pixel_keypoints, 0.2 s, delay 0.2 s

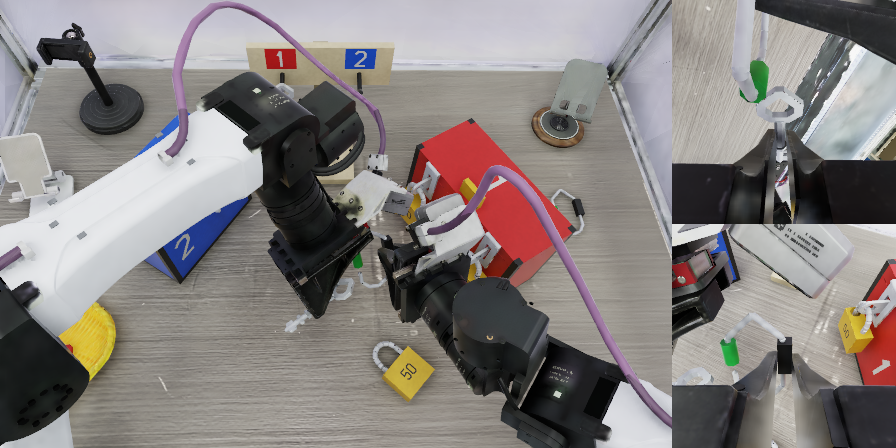R 67 33 592, -43 -65 62, 90 -38 22, 10. L -20 88 576, 37 69 62, 46 44 -77, 7. Camera 720, 2 -48 -88

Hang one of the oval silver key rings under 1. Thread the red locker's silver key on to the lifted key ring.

R609671496541557496556546493 L435508500487621505478607495
